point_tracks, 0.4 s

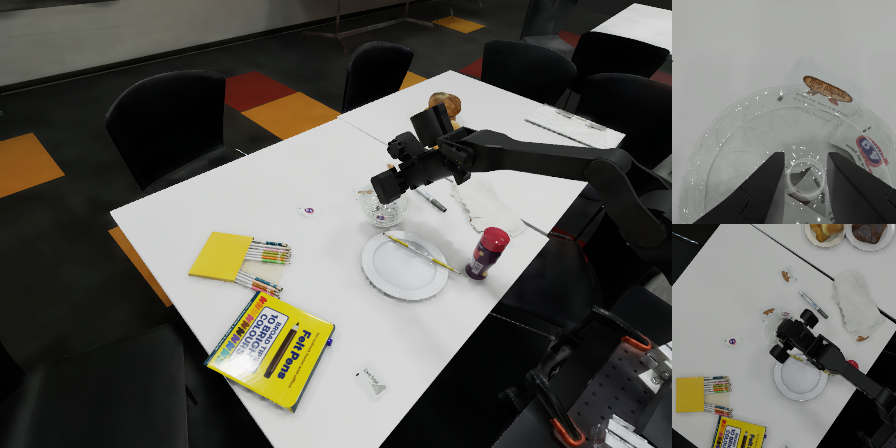R 123 -94 790, -48 12 87, 77 -42 48, 14. Camera 592, 7 -70 -71
0: (425.9, 169.8, 0.685)
1: (384.0, 185.9, 0.781)
2: (394.2, 180.6, 0.798)

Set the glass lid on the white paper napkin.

0: (431.1, 160.5, 0.671)
1: (390.1, 177.2, 0.771)
2: (396.2, 174.1, 0.780)
